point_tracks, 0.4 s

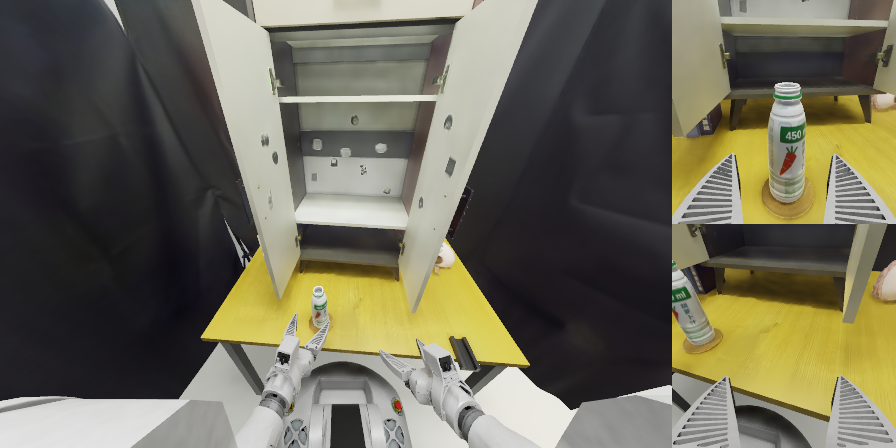R 201 389 587, -21 8 97, 97 -11 22, 118. L -84 332 640, 22 -26 94, 97 13 -19, 105. Base. Camera 754, -1 -84 -55
0: (426.6, 375.6, 0.470)
1: (380.1, 354.2, 0.572)
2: (419.6, 342.8, 0.603)
10: (296.9, 353.4, 0.528)
11: (329.2, 325.6, 0.628)
12: (294.4, 317.3, 0.652)
base: (0.000, 0.000, 0.000)

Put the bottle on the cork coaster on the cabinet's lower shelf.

0: (399.7, 373.2, 0.479)
1: (354.4, 359.9, 0.560)
2: (388.4, 337.8, 0.615)
10: (298.1, 356.2, 0.531)
11: (330.8, 326.3, 0.627)
12: (296.0, 317.3, 0.653)
